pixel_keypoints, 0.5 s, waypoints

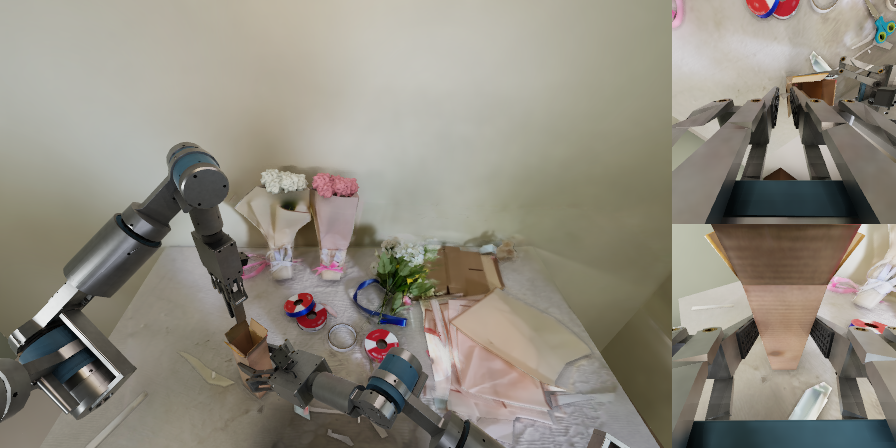R -186 300 722, -69 8 72, 60 -49 63, 54. L -213 192 689, 1 80 60, 74 40 -54, 14. Base. Camera 806, 0 -80 -61

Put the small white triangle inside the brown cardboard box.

R449717500406715503429682497 L396593450413657458404647452 B500500500
